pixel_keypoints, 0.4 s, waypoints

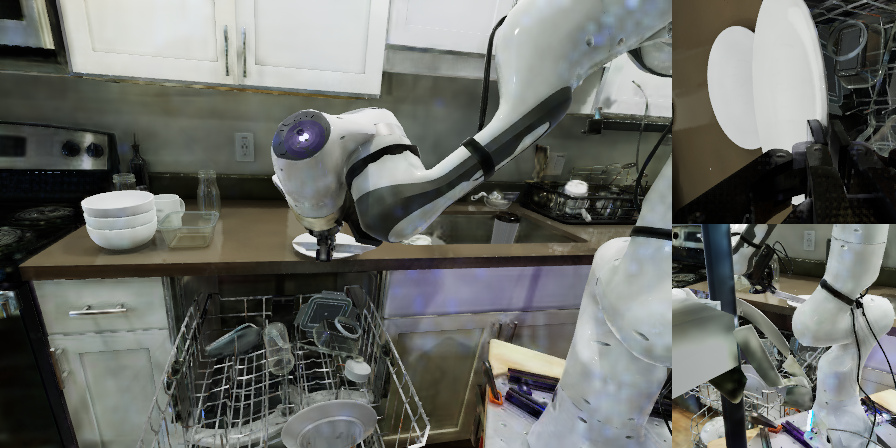R -13 40 679, 8 41 91, -7 91 -40, 6. Camera 390, 6 -94 -33

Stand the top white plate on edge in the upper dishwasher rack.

R501474422502530413501542409
